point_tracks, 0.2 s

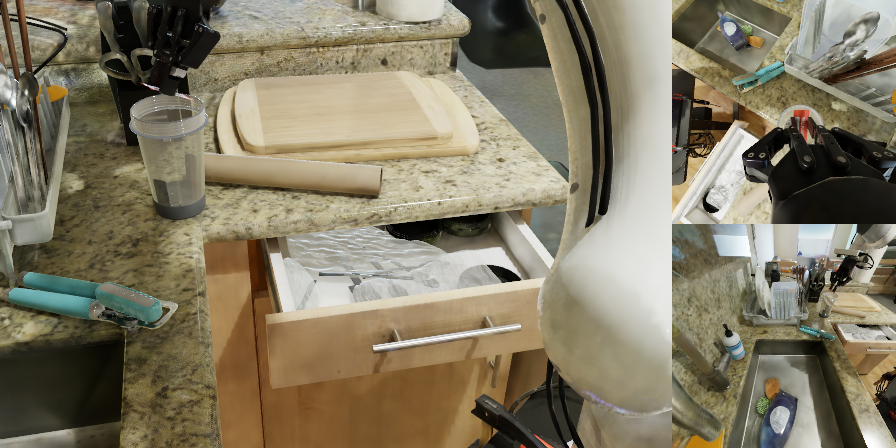R -225 -185 943, -36 91 19, -67 -40 62, 26. Camera 555, 0 -84 -54
0: (193.0, -7.2, 0.920)
1: (172.6, 87.4, 0.929)
2: (154.0, 77.7, 0.958)

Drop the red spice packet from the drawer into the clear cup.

0: (191.6, -7.4, 0.922)
1: (169.4, 86.5, 0.931)
2: (151.6, 76.7, 0.959)
